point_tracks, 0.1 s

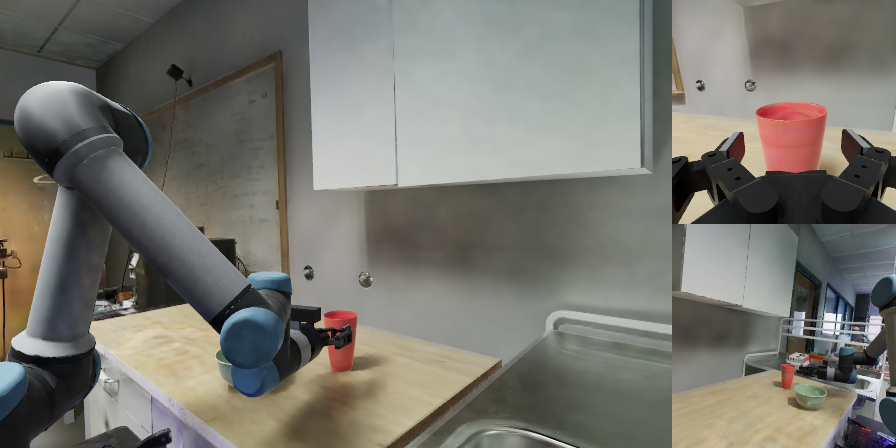R -15 236 878, 41 -2 91, 91 0 -42, 85. Camera 386, -2 -100 -4
0: (303.7, 342.8, 0.769)
1: (309.3, 324.8, 0.900)
2: (350.7, 329.7, 0.856)

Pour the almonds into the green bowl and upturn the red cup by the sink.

0: (306.8, 346.2, 0.781)
1: (311.8, 327.9, 0.912)
2: (352.8, 332.9, 0.868)
